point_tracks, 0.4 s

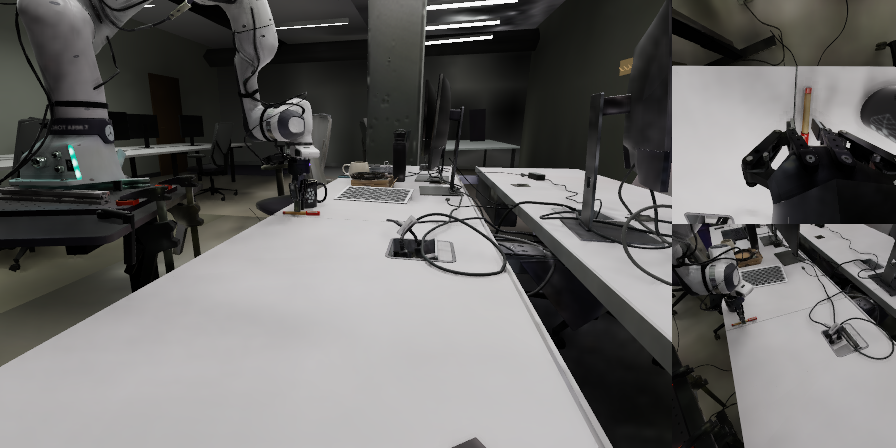R -123 -54 1240, -1 97 23, 23 -22 95, 34. Camera 288, -1 -97 -25
0: (298.9, 171.7, 1.212)
1: (296.6, 209.2, 1.214)
2: (301.8, 206.3, 1.265)

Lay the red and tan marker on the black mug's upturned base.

0: (300.7, 175.2, 1.220)
1: (299.0, 212.5, 1.224)
2: (304.1, 209.1, 1.275)
